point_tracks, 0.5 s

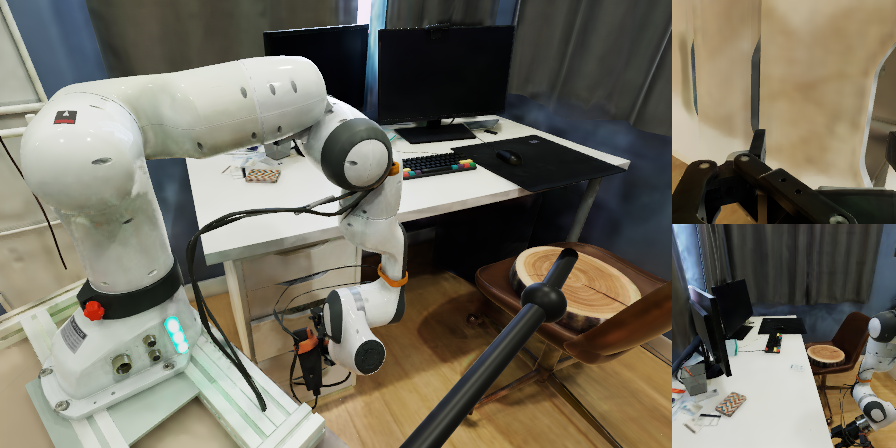R -56 305 1062, -37 13 92, -26 -96 3, 87. Camera 523, 0 -86 -52
0: (331.1, 339.1, 0.952)
1: (320.9, 351.1, 1.061)
2: (310.9, 314.0, 1.064)

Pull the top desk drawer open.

0: (340.1, 298.6, 0.916)
1: (314.6, 300.9, 1.025)
2: (307.7, 265.7, 0.987)
